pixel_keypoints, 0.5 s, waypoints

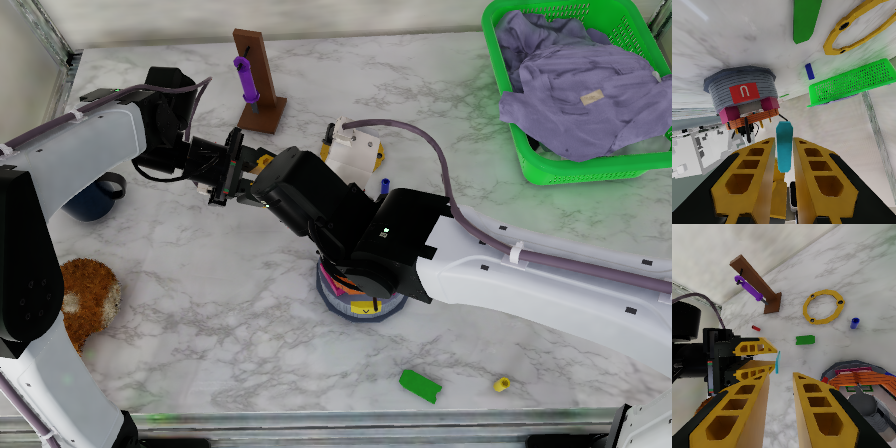R -30 -46 609, -24 -36 90, 90 26 34, 21. L -71 -52 675, 90 26 36, 22 -96 15, 15. Camera 696, -5 -45 -89

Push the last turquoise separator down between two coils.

R491485531456432526482444524 L364405500451435499447454502
